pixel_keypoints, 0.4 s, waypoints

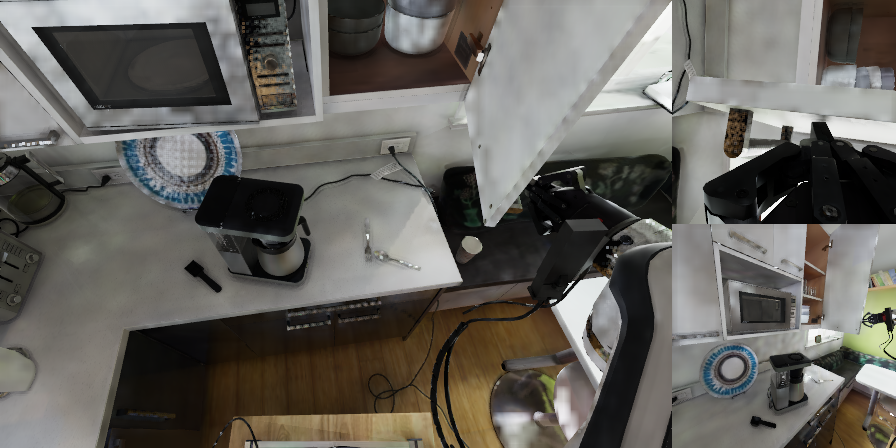R 324 -76 535, -33 -61 73, -7 -75 -66, 0. Camera 1000, 0 -55 -84

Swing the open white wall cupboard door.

R671473534618428531620413533
